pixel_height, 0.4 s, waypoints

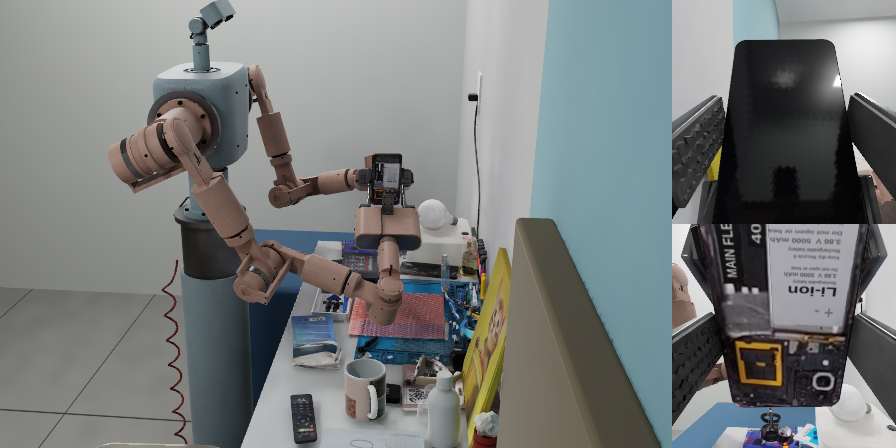R 122 571 1799, 2 -38 93, 100 1 -2, 71. L 122 527 1802, -2 -39 -92, -100 0 2, 71. Camera 866, 0 34 94, 100 0 0

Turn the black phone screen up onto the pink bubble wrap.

R386191295500500500511 L386174339500500500495
